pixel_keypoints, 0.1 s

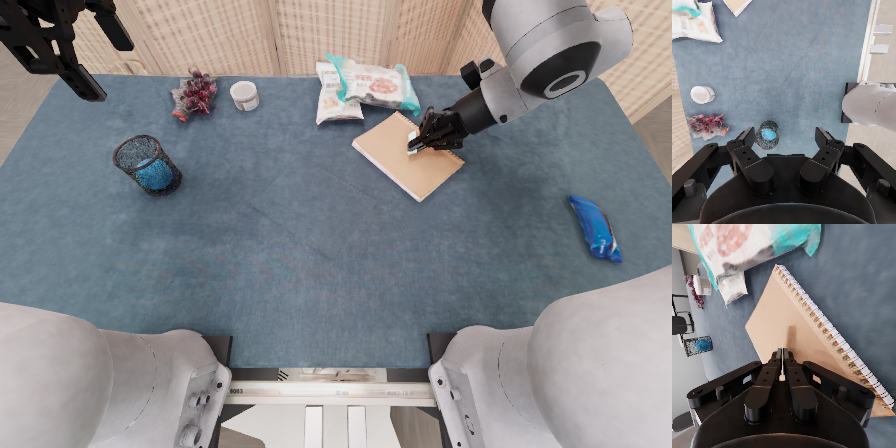R 177 -174 615, -67 29 68, 74 34 58, 2. L -258 -178 318, 0 47 88, 1 88 -47, 85. Camera 511, 0 -44 -90

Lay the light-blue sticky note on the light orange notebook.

R634337500578380504582385497
